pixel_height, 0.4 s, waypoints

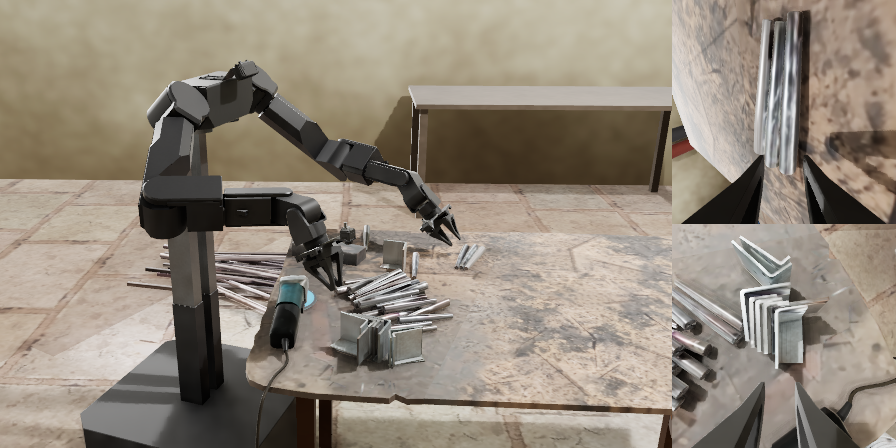R -3 652 1404, 41 86 -30, -57 -1 -82, 23. L 348 754 1931, 65 73 -23, -69 69 24, 30. Camera 804, 0 34 94, 100 0 0

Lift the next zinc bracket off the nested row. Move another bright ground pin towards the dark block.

R338296122500501500501 L454240050500500500502
